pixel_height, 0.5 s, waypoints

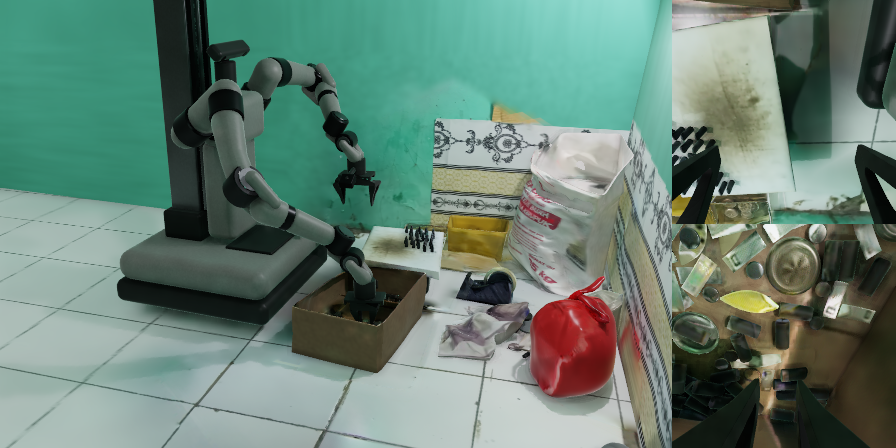R 80 852 1536, 5 100 -7, 98 -6 -19, 23. L 67 632 1935, 4 100 0, -94 4 34, 89. Camera 918, 0 34 94, 100 0 0

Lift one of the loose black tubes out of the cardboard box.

R367344017501495499501 L357201285
